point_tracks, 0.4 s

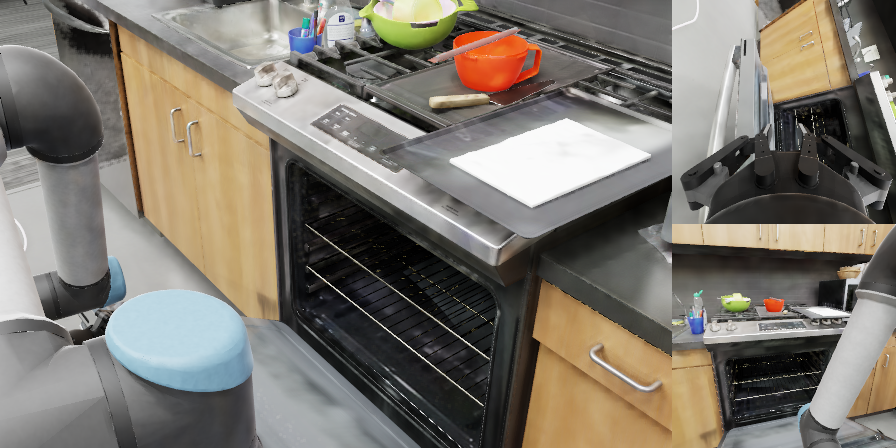R -388 199 1382, 36 -11 93, 41 -87 -26, 41. Camera 649, 0 -85 -52
0: (74.6, 352.6, 1.271)
1: (113.9, 348.9, 1.390)
2: (125.3, 320.6, 1.374)

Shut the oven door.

0: (50.8, 437.3, 1.290)
1: (103.4, 421.8, 1.401)
2: (107.3, 394.2, 1.379)
